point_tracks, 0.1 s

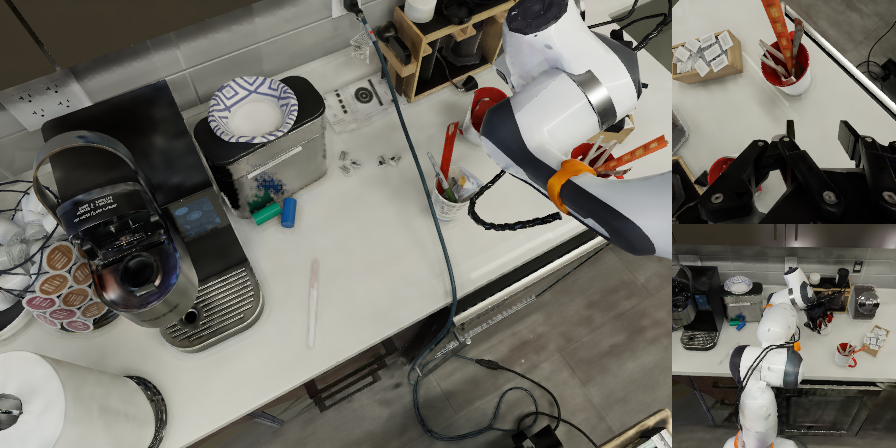R 390 -150 816, 47 28 84, -22 96 -19, 48. Camera 902, 0 -43 -90
0: (550.1, 106.2, 0.716)
1: (558.3, 121.9, 0.823)
2: (553.1, 157.2, 0.810)

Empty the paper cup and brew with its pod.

0: (547.6, 101.6, 0.695)
1: (547.5, 124.6, 0.808)
2: (534.7, 157.8, 0.795)
